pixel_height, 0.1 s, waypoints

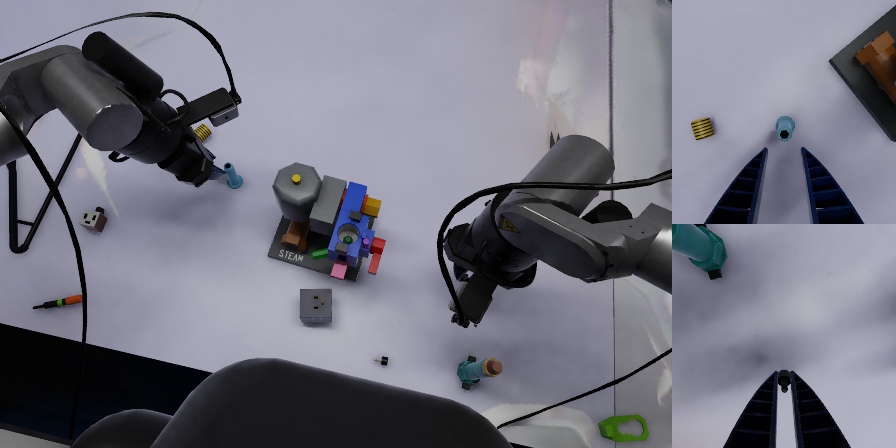R 207 710 193, -6 100 -5, -87 -3 49, 12. L -208 689 380, 28 94 19, 57 0 -82, 33. Camera 776, 0 93 37, 100 0 0

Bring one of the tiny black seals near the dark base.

R453281062500499500488 L214165087500499500501
